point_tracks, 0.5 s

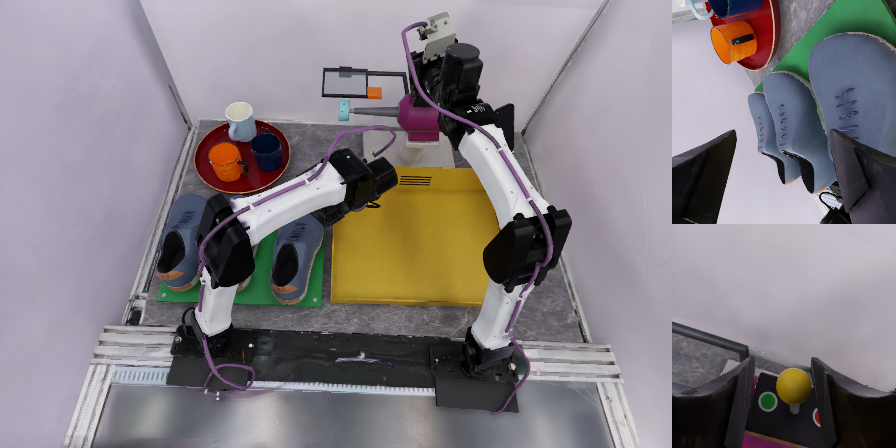R 200 -352 818, -16 -78 60, 95 -28 -12, 49. L -65 -68 840, -38 -19 90, 43 83 35, 83. Camera 903, 2 -50 -86
0: (441.8, 99.4, 0.746)
1: (409.2, 74.0, 0.822)
2: (439.2, 63.9, 0.814)
10: (326.6, 201.6, 0.731)
11: (317.9, 213.4, 0.858)
12: (297.6, 175.6, 0.822)

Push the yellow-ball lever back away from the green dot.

0: (443.2, 97.8, 0.746)
1: (410.3, 72.8, 0.823)
2: (440.2, 62.5, 0.815)
10: (298.5, 197.6, 0.723)
11: (294.1, 210.1, 0.849)
12: (272.9, 171.3, 0.813)
